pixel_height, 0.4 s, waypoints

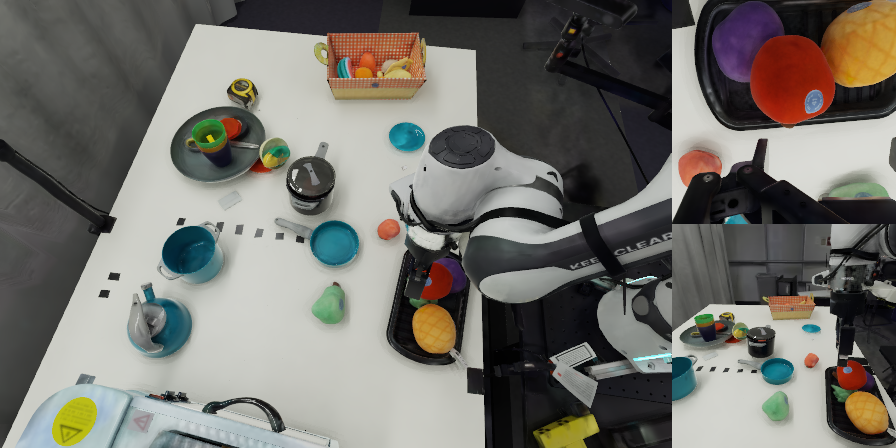R 154 685 230, 4 99 -10, -33 -8 -94, 88. Camera 832, 0 90 44, 100 0 0

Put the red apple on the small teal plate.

R442268152510468506501
